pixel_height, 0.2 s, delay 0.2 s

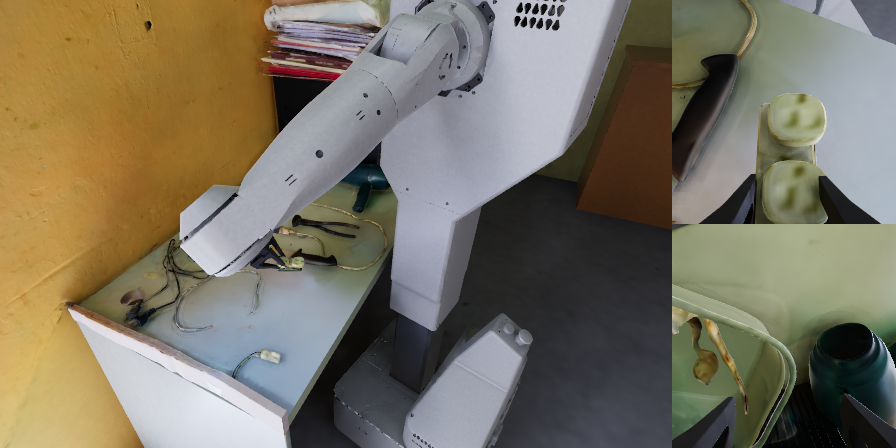R 252 644 1372, -16 97 -16, -58 -23 -78, 59. L -142 689 814, 74 67 8, 7 4 -100, 33. Camera 770, 0 57 82, 100 0 0

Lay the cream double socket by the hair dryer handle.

R403159129474556514501 L301235096510494503467
